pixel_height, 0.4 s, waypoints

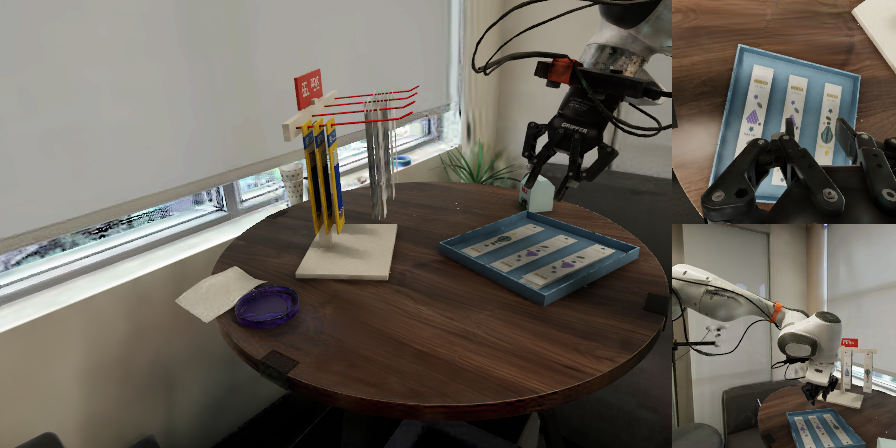R 314 262 681, -45 88 -14, -62 -20 76, 47. Camera 386, -4 39 92, 100 9 0

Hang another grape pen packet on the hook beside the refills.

R583230064523470451499
